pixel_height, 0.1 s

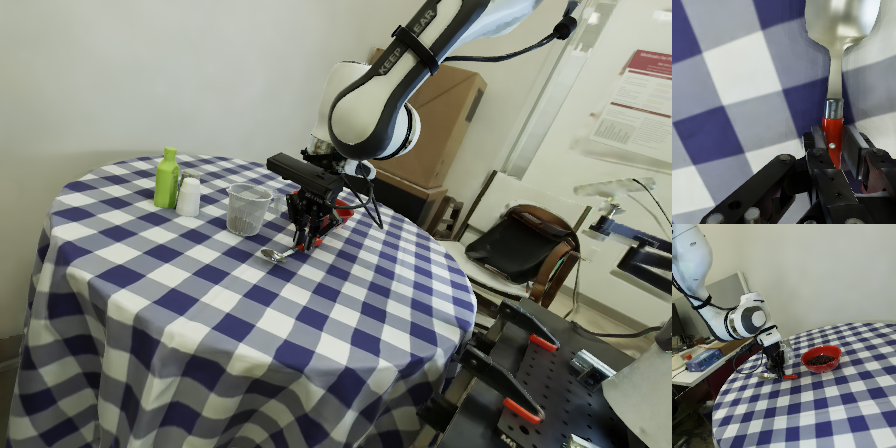R 25 297 607, 0 100 0, -85 0 53, 16. Camera 314, 11 36 93, 95 -30 0

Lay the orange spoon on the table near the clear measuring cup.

R304243019500500500490
